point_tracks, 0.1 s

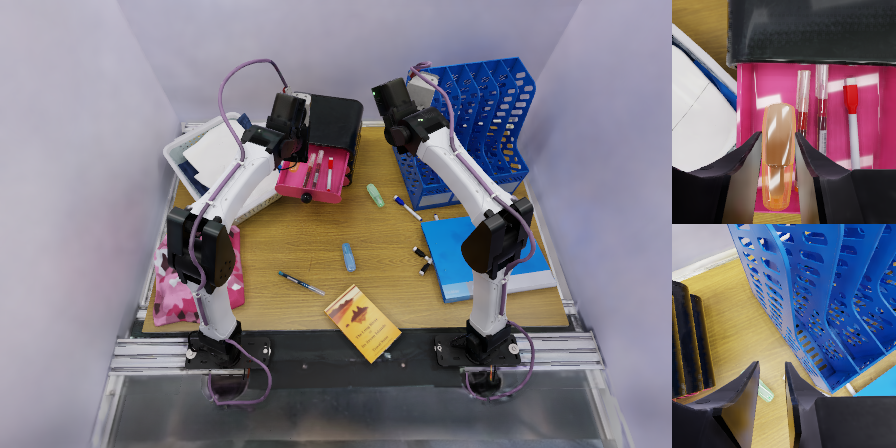R 179 -232 920, 32 -41 85, 92 33 -19, 20. L -100 -186 959, 11 -28 95, 99 14 -7, 26. Camera 962, 0 -49 -87
0: (399.3, 141.7, 0.818)
1: (400.1, 128.6, 0.924)
2: (415.7, 133.3, 0.916)
10: (286.5, 157.0, 0.845)
11: (306.3, 153.3, 0.958)
12: (289.0, 151.1, 0.961)

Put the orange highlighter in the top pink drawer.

0: (399.3, 141.7, 0.818)
1: (400.2, 128.6, 0.924)
2: (415.5, 133.2, 0.916)
10: (286.9, 156.8, 0.852)
11: (305.1, 152.9, 0.965)
12: (292.0, 151.0, 0.968)
